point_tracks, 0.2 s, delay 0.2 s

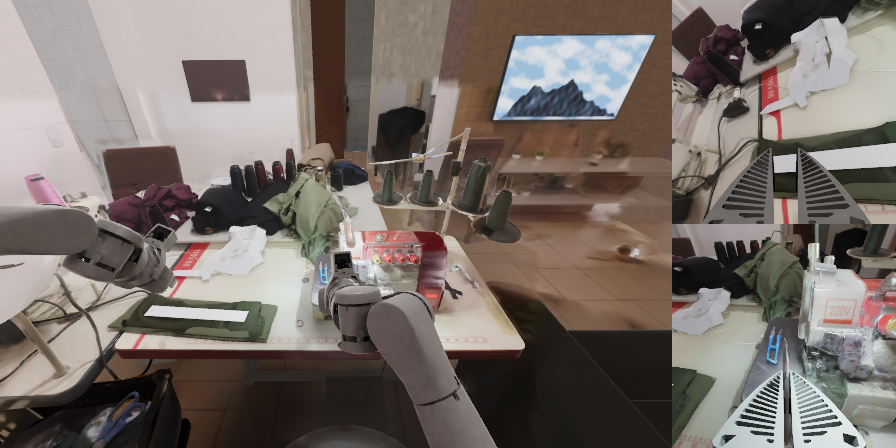R -3 171 726, -11 11 99, 99 -6 12, 6. L -454 150 715, -31 33 89, 90 41 16, 29. Base. Camera 645, -1 -86 -51
0: (340.6, 294.2, 0.607)
1: (330.2, 288.3, 0.724)
2: (339.7, 287.4, 0.727)
10: (150.1, 273.1, 0.608)
11: (173.2, 284.3, 0.719)
12: (154.6, 277.1, 0.712)
base: (0.000, 0.000, 0.000)

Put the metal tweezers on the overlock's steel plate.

0: (337.4, 292.1, 0.614)
1: (329.7, 287.1, 0.731)
2: (337.0, 286.6, 0.733)
10: (149.9, 273.2, 0.608)
11: (173.2, 284.4, 0.719)
12: (154.5, 277.1, 0.711)
